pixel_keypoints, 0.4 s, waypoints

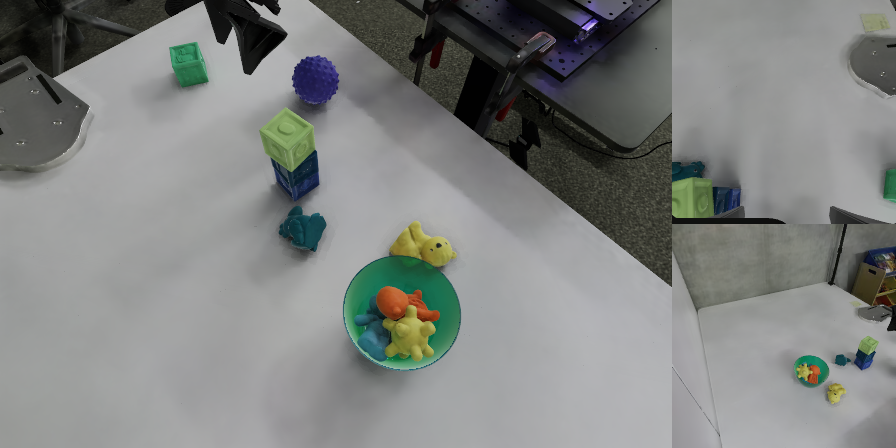R -137 -241 597, -55 70 46, -59 -72 38, 72. Camera 627, -1 -45 -89

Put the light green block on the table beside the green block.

R500168442491334453437281446
